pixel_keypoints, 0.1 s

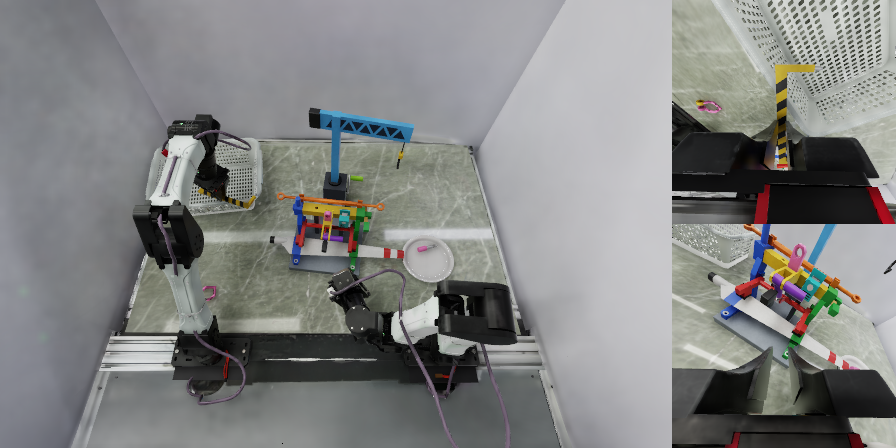R 24 133 902, -31 -77 55, 89 -44 -13, 25. L -340 -85 959, -26 42 87, 40 -77 49, 13. Camera 952, 2 -50 -86

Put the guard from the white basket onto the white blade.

R520635494493585496509568490 L389435470394466470390474477
